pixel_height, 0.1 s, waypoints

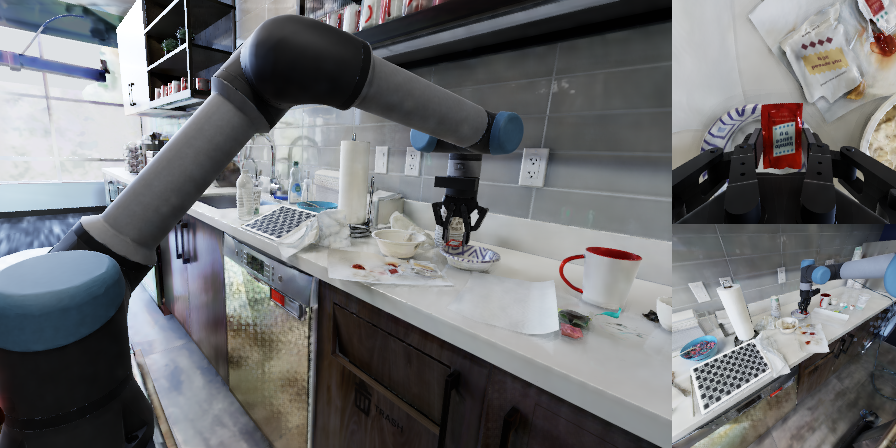R 314 204 813, 0 100 0, -83 0 56, 36. Camera 287, 1 22 98, 100 -4 0

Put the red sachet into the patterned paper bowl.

R469242068500500500464
